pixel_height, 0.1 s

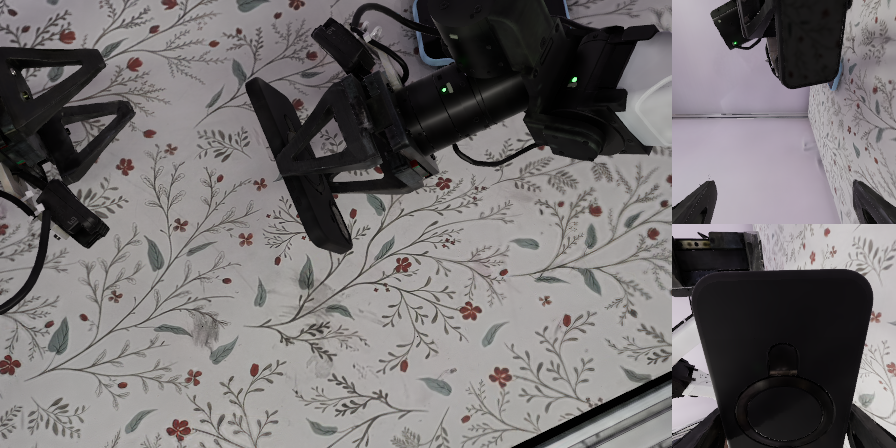R -15 636 212, -88 36 -32, 35 93 9, 75. L -181 611 272, 89 0 45, 0 100 1, 94. Camera 746, 1 97 26, 100 -1 0

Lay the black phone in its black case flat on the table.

R307128153495492536459 L156082136500498500501
